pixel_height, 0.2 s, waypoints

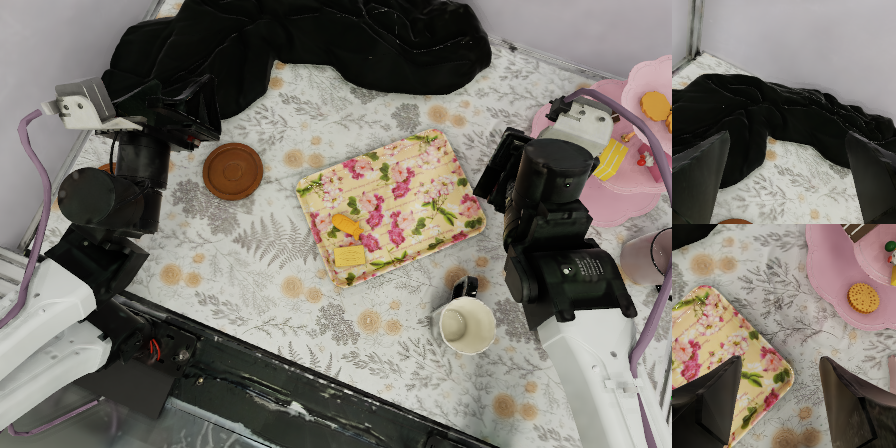R 253 572 194, 32 59 74, 93 -4 -37, 59. L -205 507 293, 11 -10 99, 91 -39 -14, 86. Camera 765, 0 98 21, 100 0 0

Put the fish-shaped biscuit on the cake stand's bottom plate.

R485179186507475501500 L178085258
